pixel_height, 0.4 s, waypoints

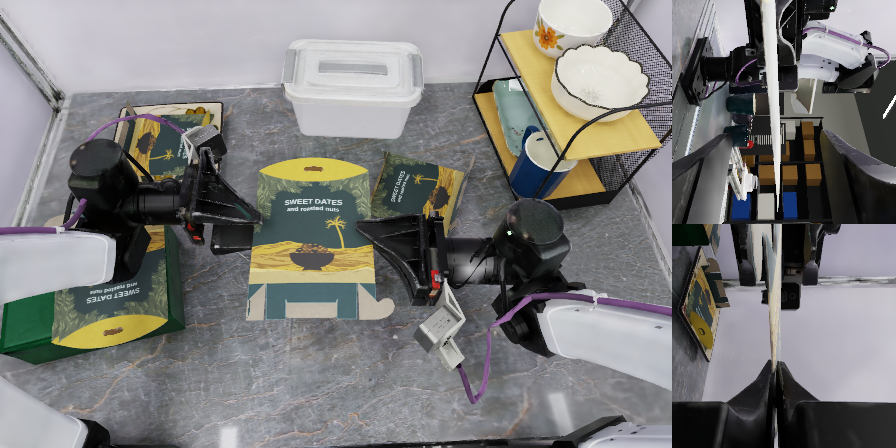R 34 497 265, -100 0 2, 0 -100 1, 2. L -103 497 275, 100 0 1, 0 -100 1, 56. Camera 707, 0 87 49, 100 1 0

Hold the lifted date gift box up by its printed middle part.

R365233210500500500498 L260227209500500500444
